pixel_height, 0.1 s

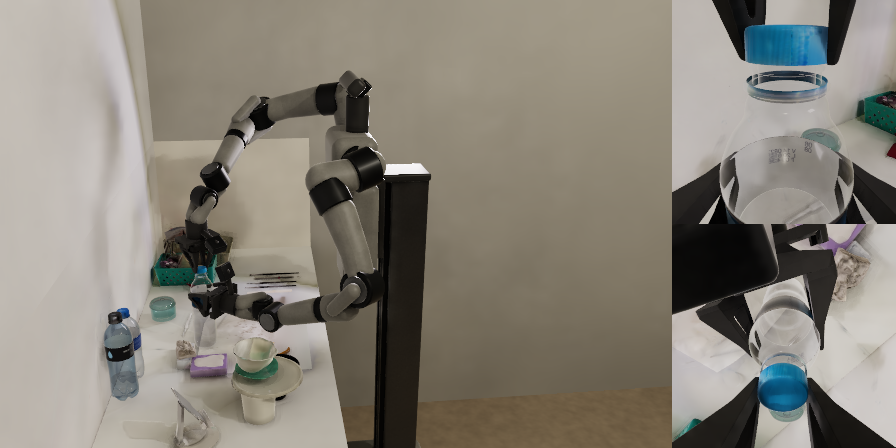R -361 702 1590, 0 100 1, -73 1 -68, 29. L -369 779 1593, -87 -5 49, 49 0 87, 57. Base. Camera 935, 0 34 94, 100 0 0

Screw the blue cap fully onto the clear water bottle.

R200268231500540500471 L199293156500500500460 B500500500
